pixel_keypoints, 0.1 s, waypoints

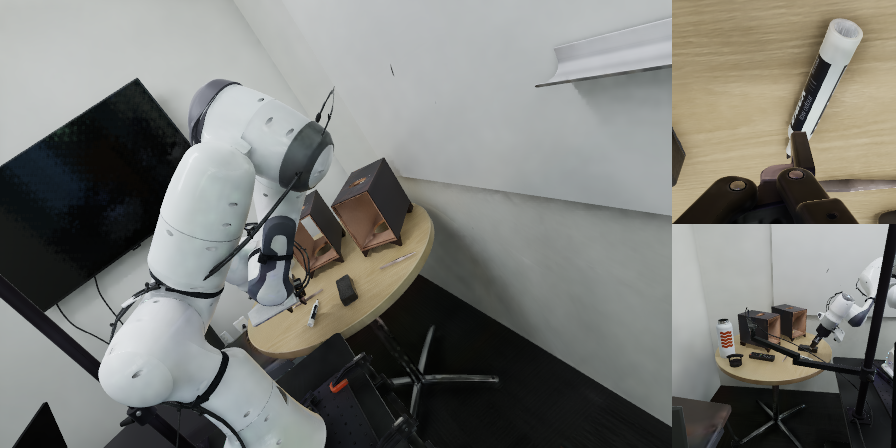R -115 237 1114, 44 50 74, -84 52 15, 43. Camera 579, -54 -77 -34

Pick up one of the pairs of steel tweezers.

R447581526472601531457619516
